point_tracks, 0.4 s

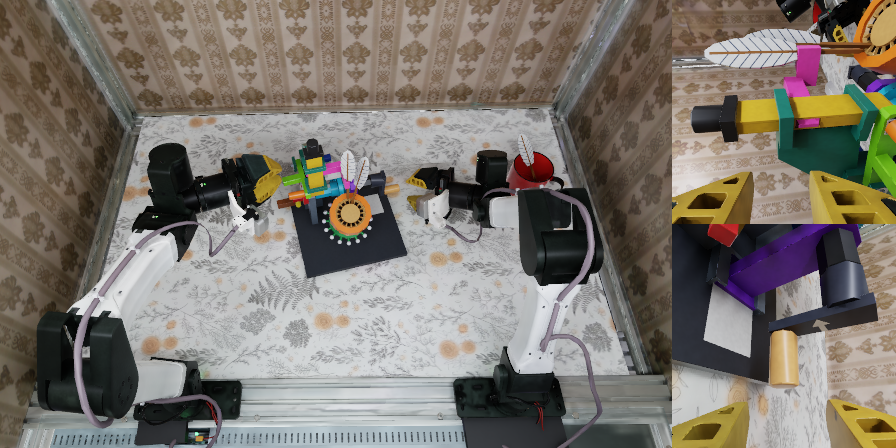R 169 -77 1058, -86 -15 48, -13 -85 -51, 38. L -109 -89 847, 90 -30 32, -11 55 83, 26. Camera 965, -2 -50 -87
0: (465.3, 196.4, 1.000)
1: (412.5, 200.9, 1.072)
2: (411.3, 177.9, 1.043)
10: (208.9, 192.9, 0.809)
11: (275.0, 182.5, 0.866)
12: (275.2, 166.1, 0.828)

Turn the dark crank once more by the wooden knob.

0: (458.2, 194.5, 1.008)
1: (406.2, 199.2, 1.080)
2: (404.9, 175.8, 1.051)
10: (208.8, 192.9, 0.808)
11: (274.9, 182.4, 0.866)
12: (275.1, 166.1, 0.828)
